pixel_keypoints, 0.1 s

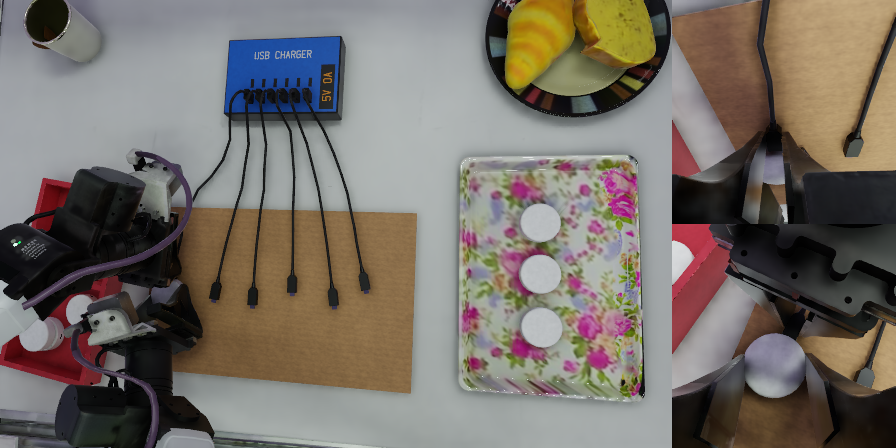R -246 103 733, -18 -83 52, 94 -31 -17, 49. L -238 58 735, 22 -6 97, 96 17 -21, 12. Camera 705, -19 -11 -98

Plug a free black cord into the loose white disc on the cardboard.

R330732499312617497345601500 L283577500343557501330552498
